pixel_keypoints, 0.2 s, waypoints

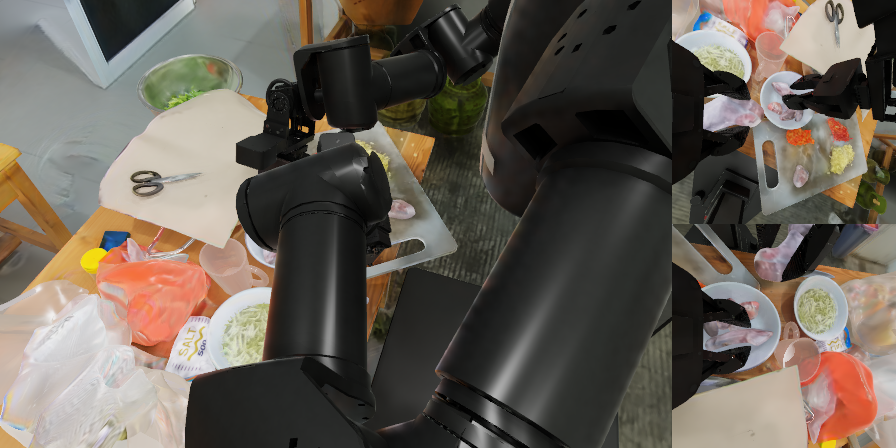R -105 24 833, -17 86 49, -90 -33 27, 36. L -18 66 739, -18 30 94, 97 -8 21, 46. Camera 715, 0 -62 -78

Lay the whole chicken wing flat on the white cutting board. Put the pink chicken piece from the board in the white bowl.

R450423484456522485427505487 L503534500506559499472564501
